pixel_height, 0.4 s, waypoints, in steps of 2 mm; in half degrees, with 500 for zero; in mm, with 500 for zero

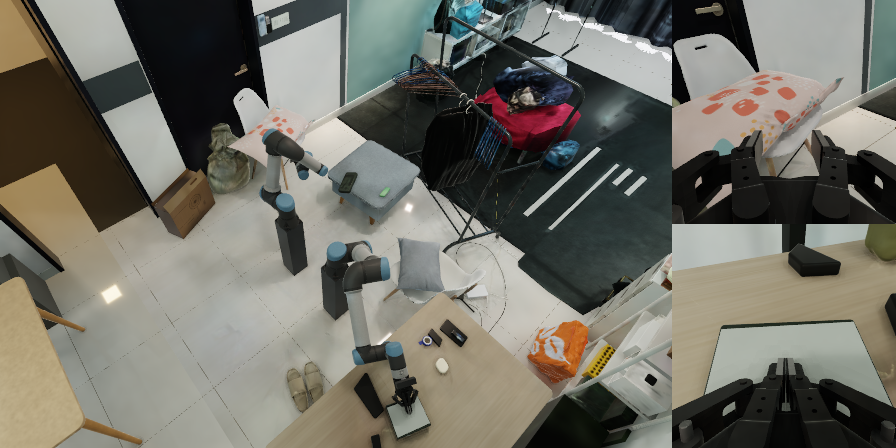R 331 1915 374, 23 54 -81, -96 0 -27, 1. L -289 2029 2154, -22 25 94, 97 17 18, 43. Camera 2728, 0 80 60, 100 0 0

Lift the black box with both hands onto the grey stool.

R409407406501500500499 L298156350500500500499
